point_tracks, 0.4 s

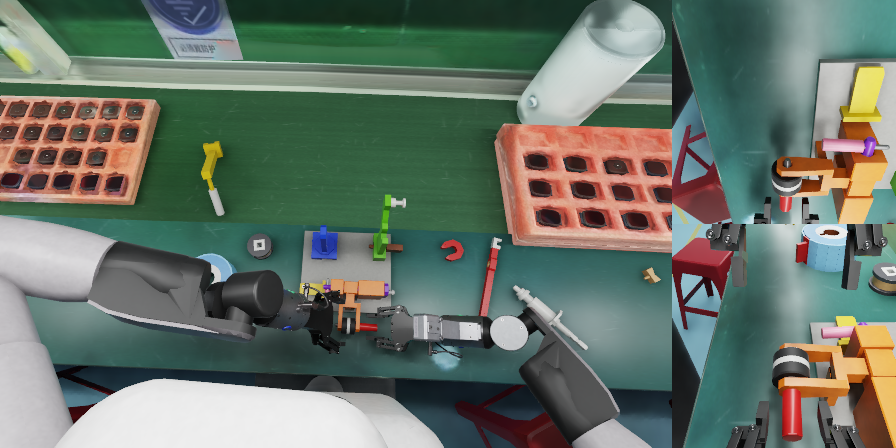R 79 216 741, -89 9 45, 7 -94 33, 37. L 5 185 667, 50 33 80, 4 -93 36, 69. Camera 841, 0 -33 -94
0: (431.7, 329.5, 0.688)
1: (373.3, 341.2, 0.732)
2: (374.3, 313.0, 0.751)
10: (302.0, 313.8, 0.571)
11: (339.4, 298.2, 0.683)
12: (337.4, 347.0, 0.651)

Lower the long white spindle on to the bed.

0: (459.7, 328.9, 0.634)
1: (395.1, 351.3, 0.673)
2: (395.6, 303.1, 0.703)
10: (302.1, 313.8, 0.571)
11: (339.5, 297.9, 0.683)
12: (337.5, 347.3, 0.651)
